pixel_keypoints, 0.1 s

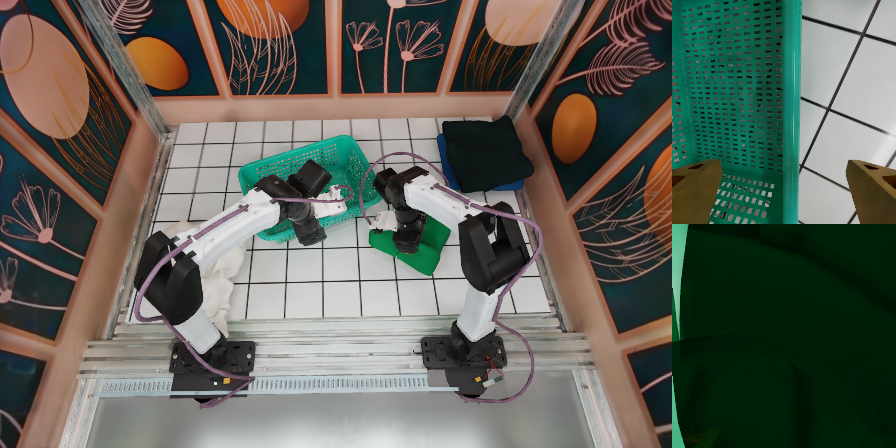R 205 44 982, 27 51 82, 30 -85 43, 41. L -64 -12 931, 14 15 98, 36 91 -19, 75. Camera 946, -1 -49 -87

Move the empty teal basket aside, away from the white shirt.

R577486496572531506577511498 L468489573483524564472479563
